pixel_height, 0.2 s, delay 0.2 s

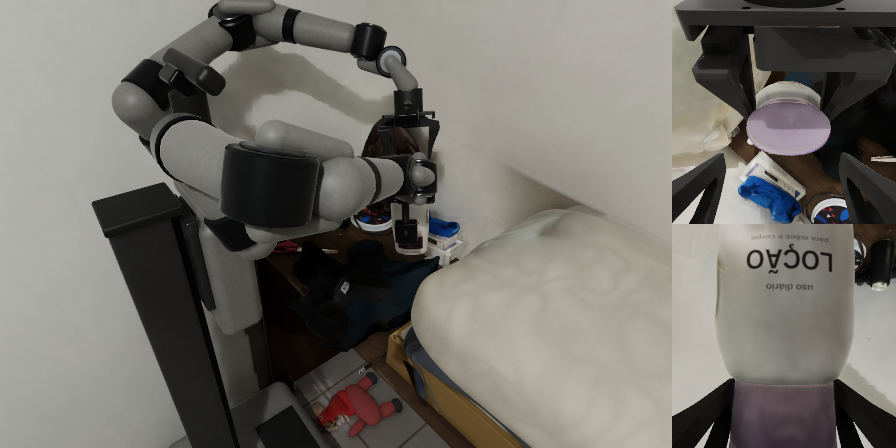R 154 416 738, 24 55 80, -97 15 19, 59. L 154 355 763, 9 95 -31, -97 15 18, 72. Camera 763, 0 56 83, 100 0 0

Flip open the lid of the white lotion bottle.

R409189347500500500460 L410159405500501500502
